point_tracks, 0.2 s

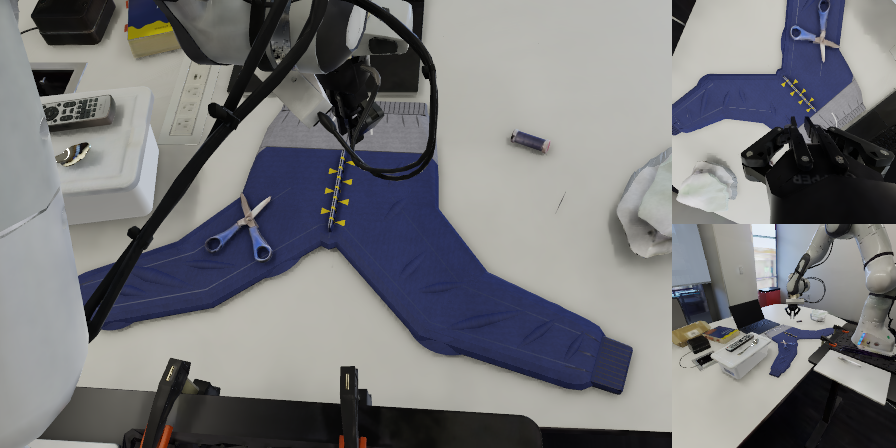R 20 -128 886, 11 53 84, -58 -65 49, 20. Camera 850, -13 -52 -85
0: (341.3, 67.1, 0.785)
1: (359.4, 139.5, 0.877)
2: (342.1, 122.6, 0.896)

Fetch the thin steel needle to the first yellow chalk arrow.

0: (414.1, 66.3, 0.776)
1: (425.9, 136.7, 0.869)
2: (406.7, 123.7, 0.885)
